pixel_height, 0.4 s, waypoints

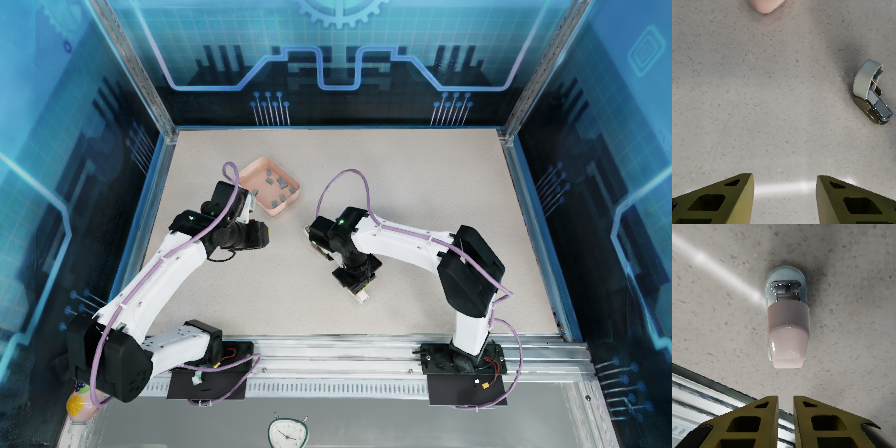R 60 865 323, 14 98 -14, 76 -2 64, 7. L -198 796 422, 21 89 40, 97 -23 1, 32. Camera 944, 0 86 50, 100 0 0

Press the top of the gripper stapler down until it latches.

R357284069501500501499 L256238149500500500501
